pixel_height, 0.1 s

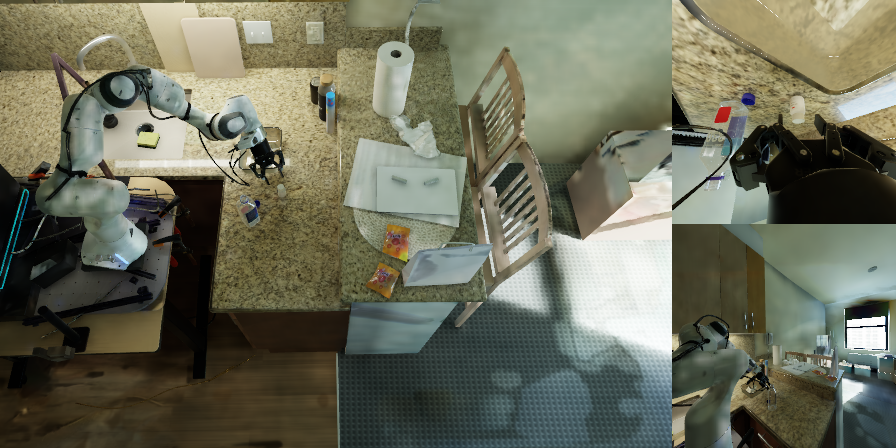R -228 1571 990, 35 77 -54, 83 1 55, 61. Camera 1641, 1 89 45, 100 -1 0

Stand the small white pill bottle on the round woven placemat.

R278184053500499500499
